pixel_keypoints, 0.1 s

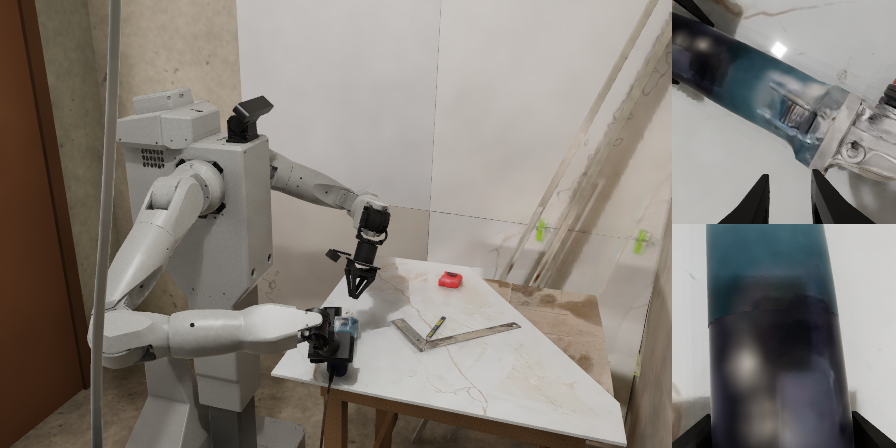R 5 341 1532, 25 52 82, 96 -5 -26, 62. L 49 191 1638, -27 96 2, -32 -10 94, 20. Base. Camera 893, 0 -94 -34

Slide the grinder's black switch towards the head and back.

R490674500495699497509699503 L526545489514606493516610498 B500500500
